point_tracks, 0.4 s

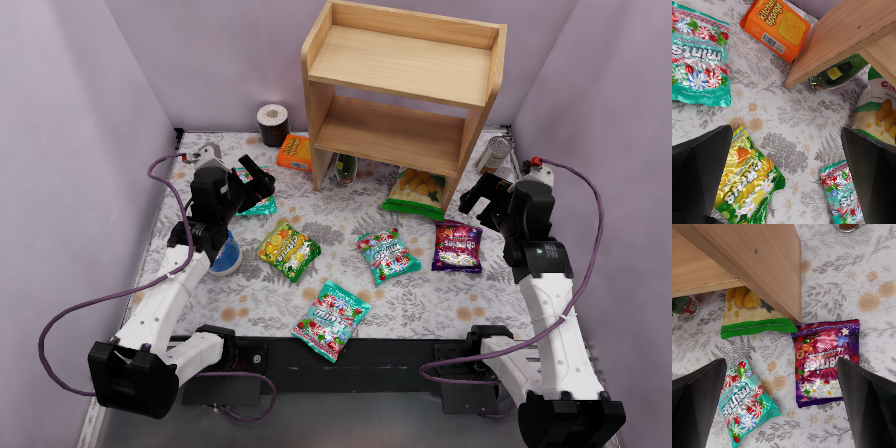R 335 -46 840, 7 -53 85, 91 38 16, 89. L -192 -91 876, 13 -59 80, 84 -37 -40, 90. Camera 951, -2 -51 -86
0: (499.7, 232.7, 0.738)
1: (463.1, 194.3, 0.831)
2: (504.0, 213.1, 0.848)
10: (237.3, 214.2, 0.780)
11: (272.6, 175.8, 0.854)
12: (237.8, 194.8, 0.899)

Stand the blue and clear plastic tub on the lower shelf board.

0: (503.3, 227.8, 0.778)
1: (467.5, 190.9, 0.869)
2: (507.8, 206.5, 0.885)
10: (231.2, 221.0, 0.784)
11: (267.5, 184.9, 0.863)
12: (230.4, 201.3, 0.901)
